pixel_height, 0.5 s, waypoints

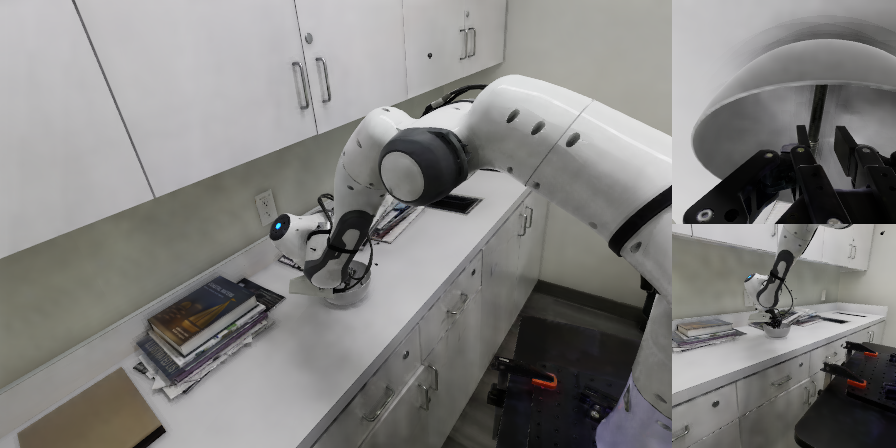R -75 641 880, 33 84 44, -89 11 45, 26. Camera 685, -7 45 89, 99 15 0

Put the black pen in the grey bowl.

R336262138502500502540
